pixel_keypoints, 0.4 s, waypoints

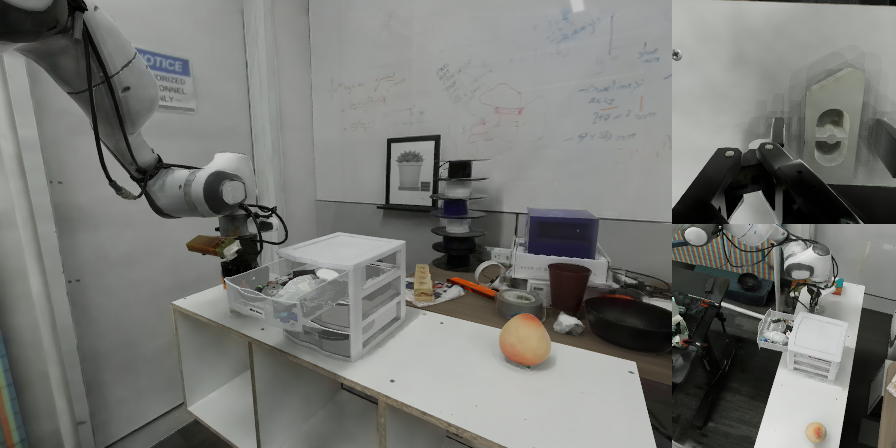R -209 188 782, 5 98 17, -82 -5 57, 65. Camera 335, -3 -98 -18

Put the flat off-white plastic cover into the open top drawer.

R409545501424623506402613499
